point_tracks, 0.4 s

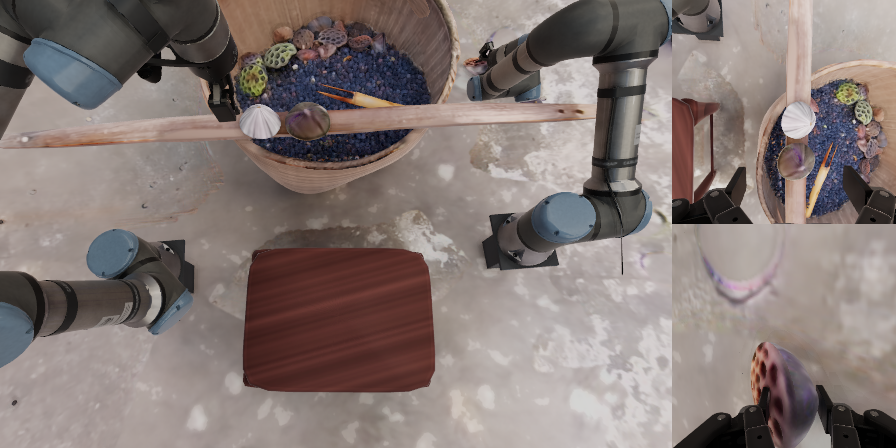R 536 -578 1470, -15 -16 98, 30 93 20, 45. L -177 -232 676, -1 6 100, -8 -99 6, 87. Camera 1282, -1 -29 -96
0: (498.7, 59.9, 1.353)
1: (478.7, 58.9, 1.463)
2: (482.7, 76.7, 1.476)
10: (210.6, 53.3, 0.556)
11: (229.7, 57.3, 0.679)
12: (233.9, 118.5, 0.673)

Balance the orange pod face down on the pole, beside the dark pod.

0: (510.7, 40.4, 1.223)
1: (487.9, 47.3, 1.337)
2: (488.1, 55.1, 1.341)
10: (210.6, 53.2, 0.556)
11: (229.7, 57.0, 0.679)
12: (233.9, 118.6, 0.673)
